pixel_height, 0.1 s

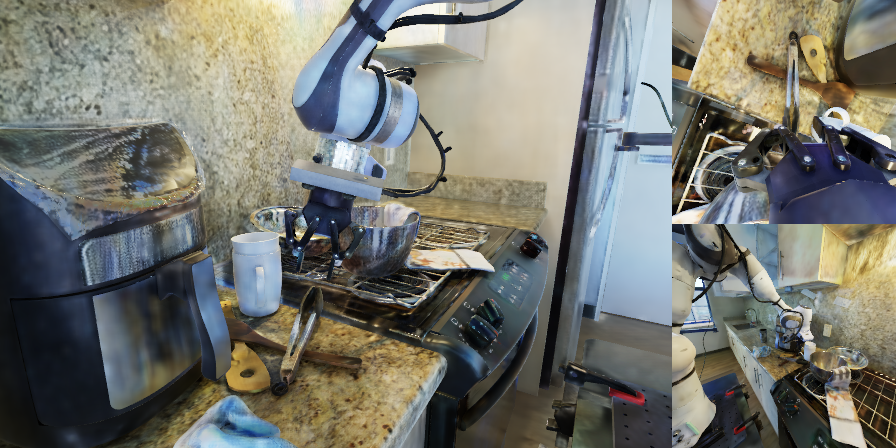R -37 254 659, -23 97 -12, -97 -22 11, 46. Camera 335, 0 25 97, 100 0 0

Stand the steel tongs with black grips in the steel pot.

R313283060496503492499
